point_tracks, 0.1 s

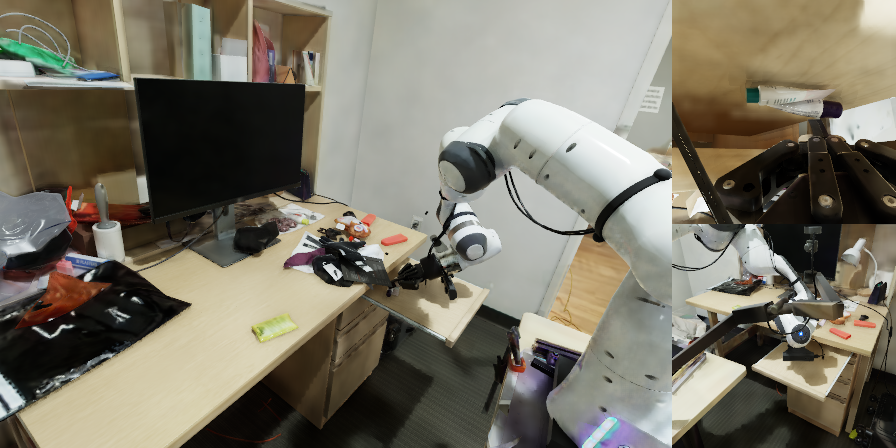R 177 194 1138, -87 43 25, -6 40 -91, 0. Camera 590, 10 -90 -42
0: (426.2, 269.7, 1.108)
1: (391.1, 283.0, 1.147)
2: (391.6, 286.5, 1.129)

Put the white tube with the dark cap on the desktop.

0: (423.2, 270.6, 1.114)
1: (388.8, 284.1, 1.156)
2: (389.1, 287.6, 1.138)
